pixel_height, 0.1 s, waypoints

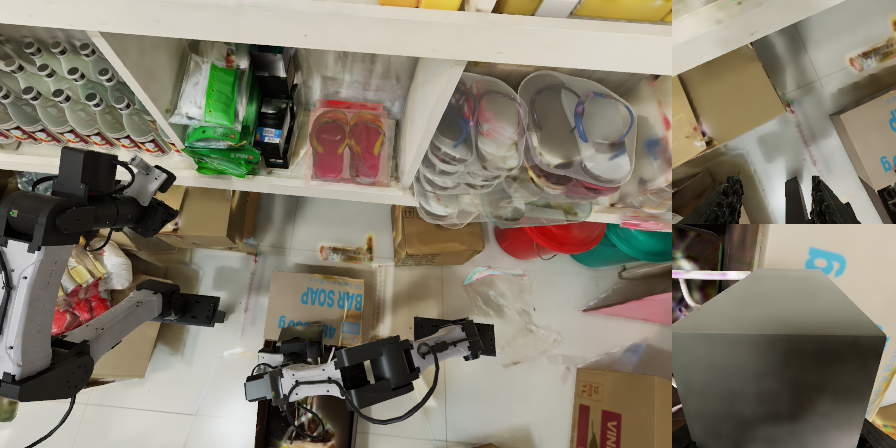R -98 986 -13, -2 92 40, -9 -40 91, 47. L -351 634 263, 23 89 39, 86 0 -50, 35. Camera 1233, 1 94 35, 100 -1 0

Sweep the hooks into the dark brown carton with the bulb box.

R297365254484500497454 L166210600500500500501
